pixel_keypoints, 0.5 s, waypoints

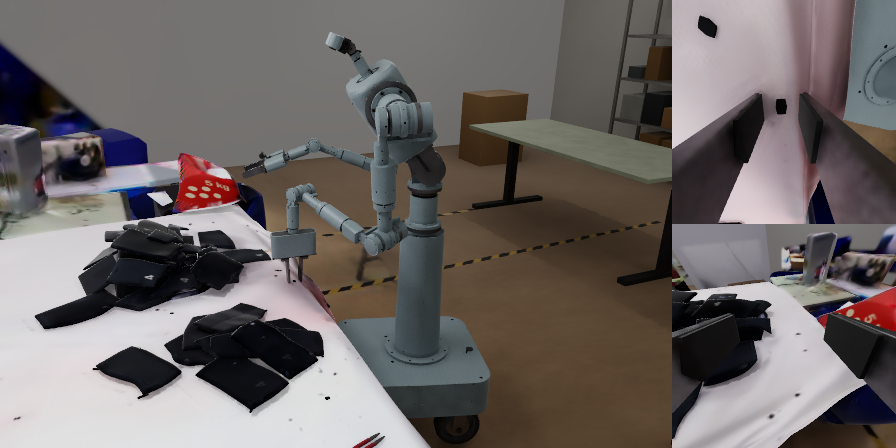R -379 -222 2513, -94 34 6, -6 -34 94, 88. L -147 191 2095, 0 94 34, 95 -10 29, 35. Base. Head 0 66. Camera 912, 0 -94 -34

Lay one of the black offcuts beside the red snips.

R438408500411427500413418500 L458534501462580498456582503 B500500500 E500499
